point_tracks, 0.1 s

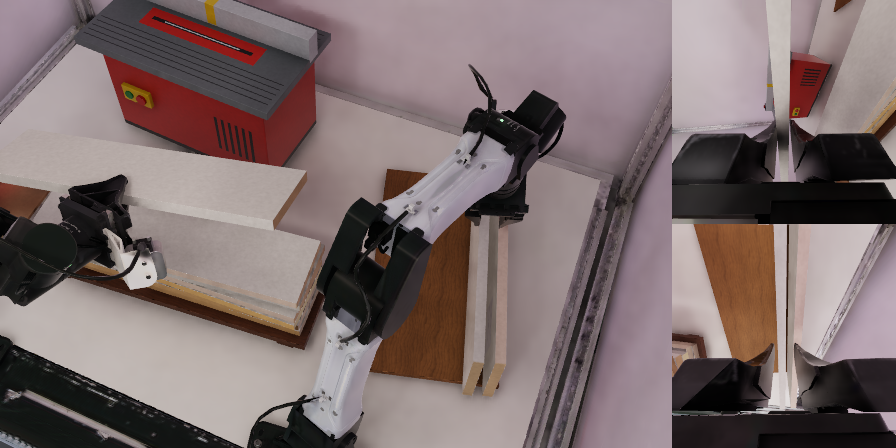R 232 -14 1119, 11 17 98, 99 7 -12, 26. L -276 -41 965, 59 -51 63, 5 80 60, 15. Camera 1073, 0 -58 -82
0: (499.8, 198.1, 1.002)
1: (475.8, 213.4, 1.122)
2: (506.6, 215.6, 1.116)
10: (44.5, 240.8, 0.890)
11: (125.2, 203.7, 0.976)
12: (119.2, 181.0, 0.954)

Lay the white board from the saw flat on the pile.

0: (497.7, 205.5, 1.013)
1: (472.8, 221.5, 1.133)
2: (502.7, 224.4, 1.128)
10: (59.0, 270.8, 0.923)
11: (126.8, 220.1, 1.006)
12: (123.7, 208.9, 0.992)
